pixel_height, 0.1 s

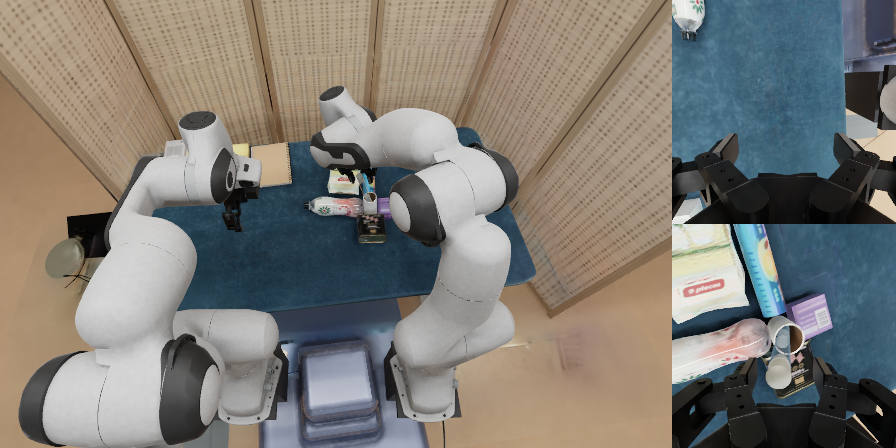R 78 935 728, 28 96 -9, 92 -29 -27, 51. L -254 817 519, 3 100 -1, 1 -1 -100, 85. Camera 1126, 0 86 51, 100 0 0

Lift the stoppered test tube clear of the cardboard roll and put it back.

R363182176502503500500
